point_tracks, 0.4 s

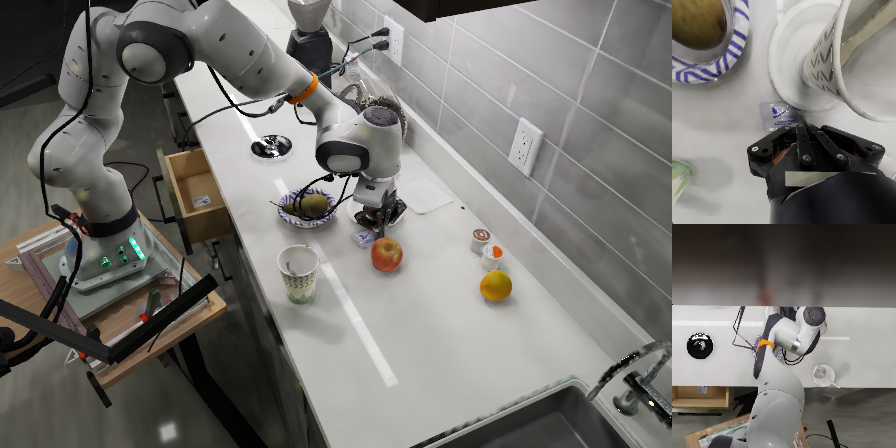R 110 21 1229, 7 69 72, 93 -30 20, 0. Camera 876, 0 -73 -68
0: (380.4, 197.2, 1.142)
1: (376.7, 233.7, 1.227)
2: (384.3, 231.2, 1.231)

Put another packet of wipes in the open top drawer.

0: (377.7, 201.7, 1.146)
1: (375.5, 237.7, 1.231)
2: (382.9, 235.2, 1.234)
